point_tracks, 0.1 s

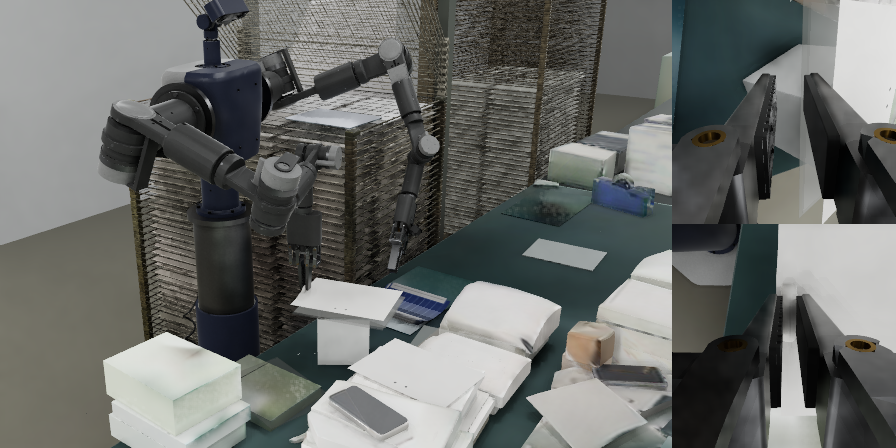R -78 151 1855, 1 94 34, 94 11 -33, 7. L 153 111 1945, -23 90 -38, -25 -43 -87, 14. Camera 951, 0 -94 -34
0: (304.2, 239.4, 1.814)
1: (300.4, 282.7, 1.860)
2: (310.3, 284.2, 1.851)
10: (402.4, 225.2, 1.990)
11: (392.2, 263.2, 1.930)
12: (394.5, 268.1, 1.960)

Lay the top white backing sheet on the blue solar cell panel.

0: (304.6, 239.8, 1.814)
1: (298.2, 282.6, 1.862)
2: (312.7, 285.0, 1.849)
10: (402.2, 226.8, 1.988)
11: (391.6, 264.0, 1.923)
12: (394.6, 270.4, 1.962)
